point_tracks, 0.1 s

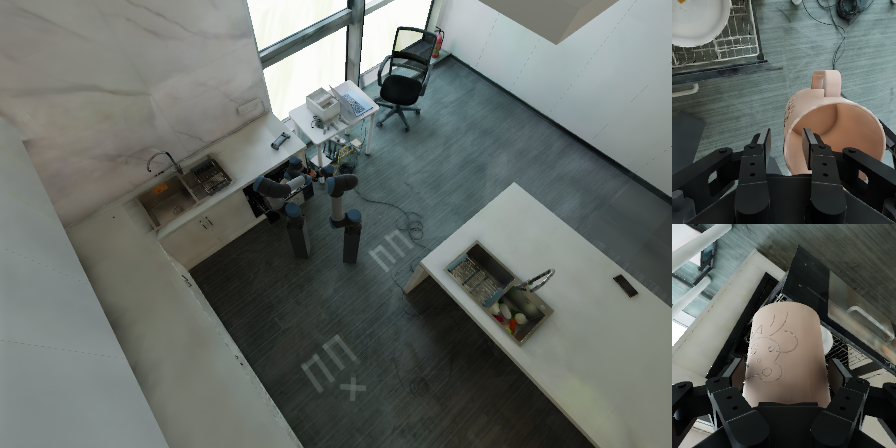R -191 -432 2956, -48 7 87, -29 93 -23, 74. L -257 -425 2936, 30 32 90, 80 -59 -6, 30. Camera 2874, 0 -45 -89
0: (320.6, 173.0, 2.851)
1: (316.2, 171.0, 2.967)
2: (313.0, 180.4, 2.945)
10: (301.8, 169.8, 2.828)
11: (309.3, 174.4, 2.934)
12: (304.8, 177.8, 2.937)

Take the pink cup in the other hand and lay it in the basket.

0: (320.6, 173.0, 2.851)
1: (315.6, 173.0, 2.962)
2: (313.7, 178.4, 2.949)
10: (301.8, 169.9, 2.828)
11: (307.9, 175.5, 2.936)
12: (306.1, 176.8, 2.937)
